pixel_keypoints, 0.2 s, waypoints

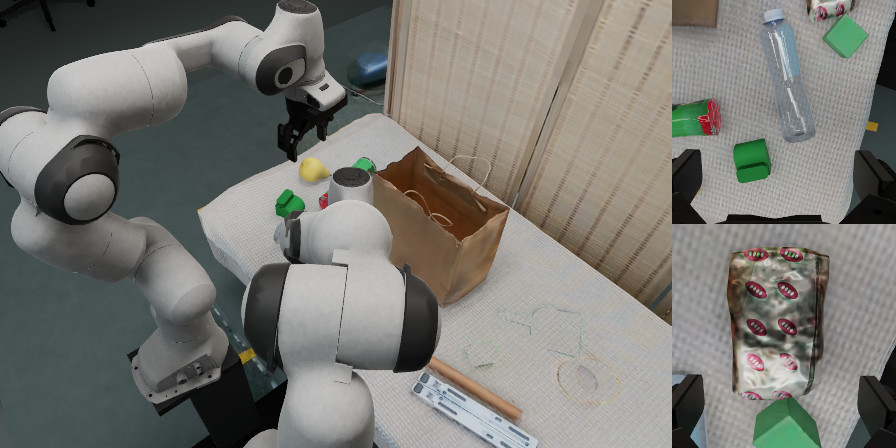R 29 124 1227, 0 65 76, -53 65 -55, 85. L -63 -169 1175, 1 64 77, -67 57 -47, 85. Camera 1170, 0 -64 -77

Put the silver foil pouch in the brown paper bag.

R513532504524557503501604503 L469320500455404500488369500
